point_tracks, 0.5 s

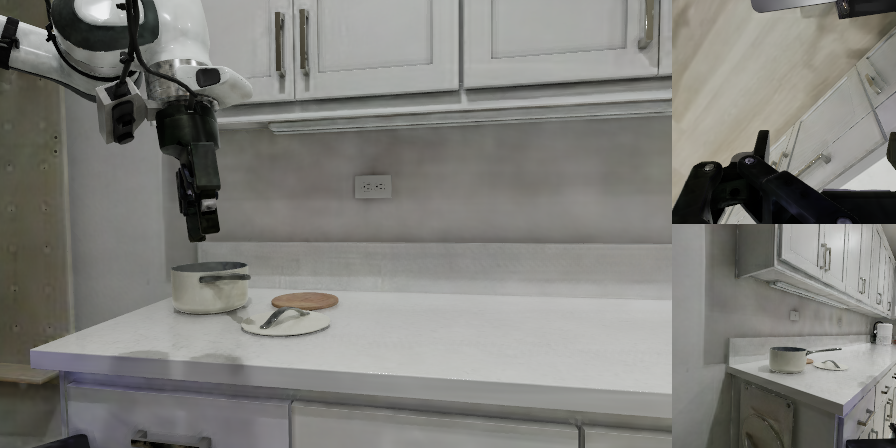R -169 18 550, 16 98 -10, -44 16 88, 85. Camera 276, -1 -100 -5
0: (191.2, 147.0, 0.562)
1: (210.9, 232.3, 0.504)
2: (196.5, 243.1, 0.596)

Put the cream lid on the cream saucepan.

0: (212.8, 159.9, 0.628)
1: (236.5, 239.2, 0.594)
2: (219.4, 243.3, 0.657)
